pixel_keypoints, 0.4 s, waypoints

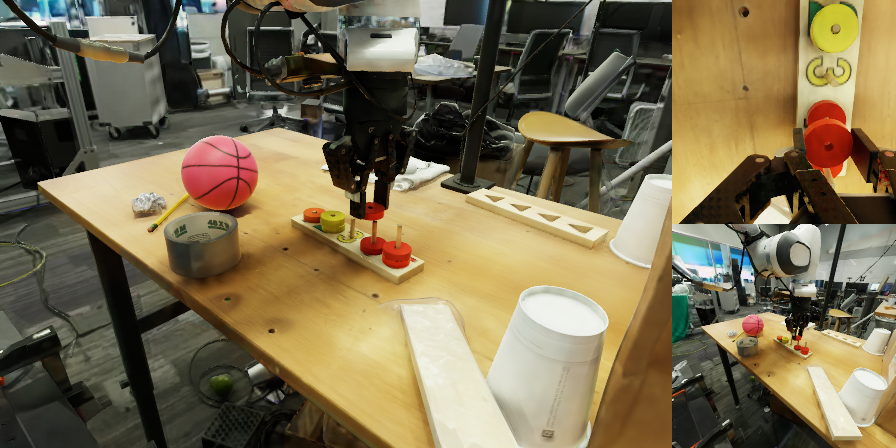R 43 -24 561, -2 90 44, 74 -29 61, 35. Camera 305, 2 -90 -44

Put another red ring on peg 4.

R543334506532479524543472486
